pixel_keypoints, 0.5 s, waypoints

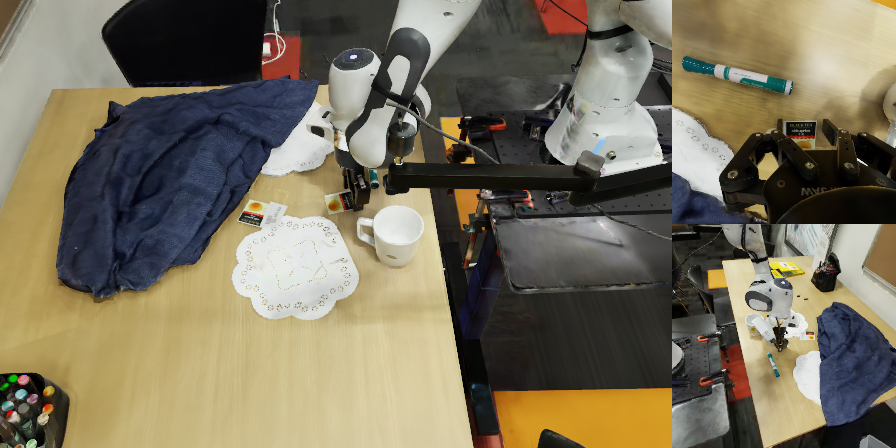R 37 -59 1251, 2 63 78, 29 74 -61, 63. Camera 951, 0 -63 -78

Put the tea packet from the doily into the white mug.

R517401506510442504521481508
